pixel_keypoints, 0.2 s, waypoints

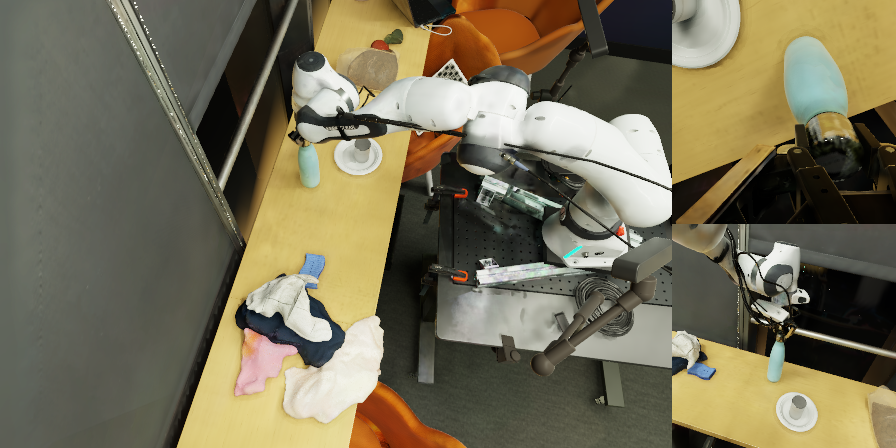R -93 -261 1410, -10 36 93, -60 72 -35, 37. Camera 1394, -1 -45 -89

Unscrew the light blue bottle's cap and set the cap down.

R472330478473362475469368484
